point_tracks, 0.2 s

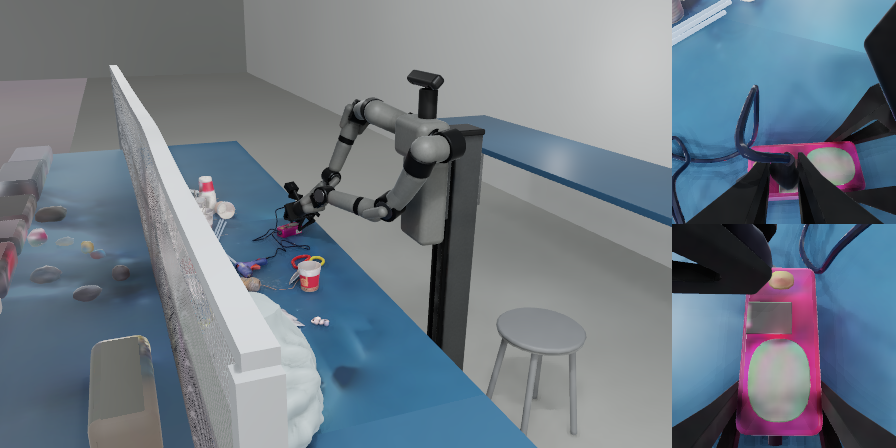R -157 11 2356, -50 84 -22, -69 -24 68, 43. L -186 -29 2292, -54 28 79, 77 -22 61, 17. Camera 843, 0 -94 -34
0: (311.7, 201.7, 2.383)
1: (301.4, 228.7, 2.335)
2: (291.0, 224.9, 2.378)
10: (303.3, 206.9, 2.198)
11: (291.6, 215.5, 2.304)
12: (283.7, 217.5, 2.281)

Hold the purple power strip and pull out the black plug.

0: (310.8, 199.7, 2.387)
1: (294.6, 224.6, 2.361)
2: (291.9, 223.2, 2.376)
10: (304.3, 211.9, 2.186)
11: (291.2, 221.0, 2.287)
12: (286.9, 222.2, 2.275)
